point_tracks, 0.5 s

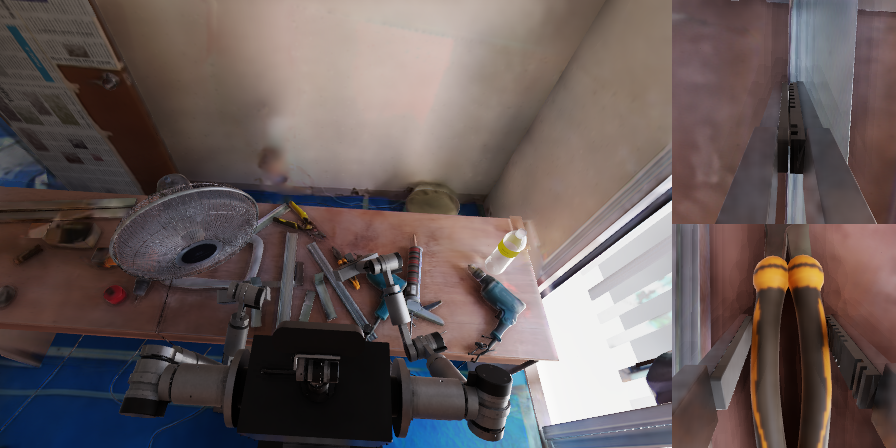R 39 173 1410, -26 12 96, 88 -37 29, 39. L -311 275 1304, -5 28 96, 100 -6 7, 1. Camera 1275, 2 -57 -82
0: (355.3, 267.1, 1.296)
1: (339.2, 270.3, 1.402)
2: (352.1, 264.3, 1.419)
10: (245.4, 296.0, 1.189)
11: (254.6, 298.5, 1.305)
12: (248.7, 298.9, 1.303)

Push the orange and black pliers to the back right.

0: (357.2, 263.1, 1.267)
1: (345.1, 264.7, 1.379)
2: (349.6, 262.6, 1.384)
10: (232.0, 299.9, 1.178)
11: (241.9, 301.8, 1.295)
12: (236.3, 302.5, 1.293)
